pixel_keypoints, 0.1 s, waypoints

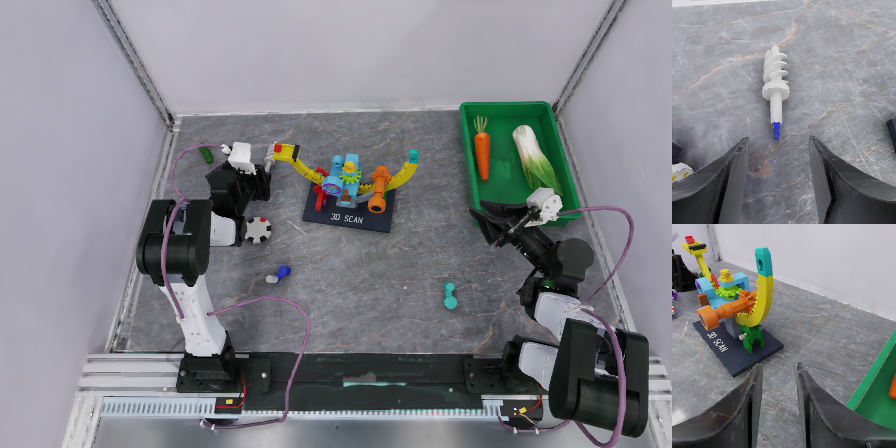R 293 -34 856, -64 -72 26, 77 -58 28, 24. L -198 -129 1093, 22 -72 66, 97 12 -19, 46. Camera 948, -4 -48 -88

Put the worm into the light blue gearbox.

R688540500638483501650468499 L408477510438433511411429512
